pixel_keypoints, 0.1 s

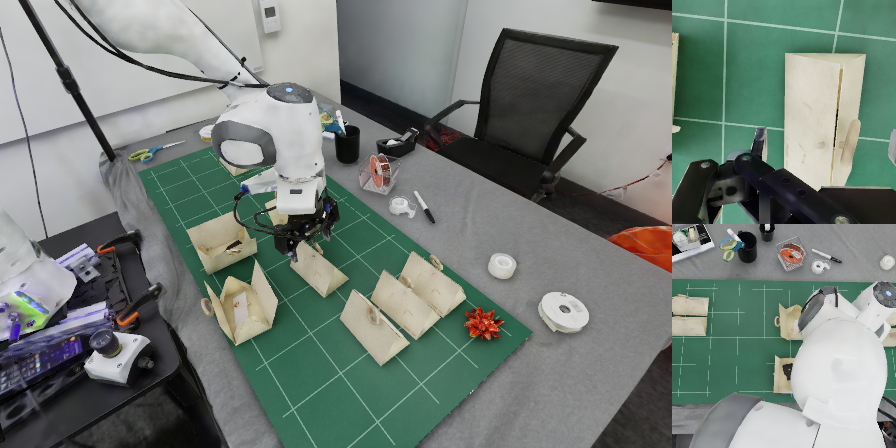R -54 55 749, 4 74 67, 75 -47 46, 88. Camera 627, -5 -74 -68

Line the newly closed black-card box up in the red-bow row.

R472478507459559509495524503
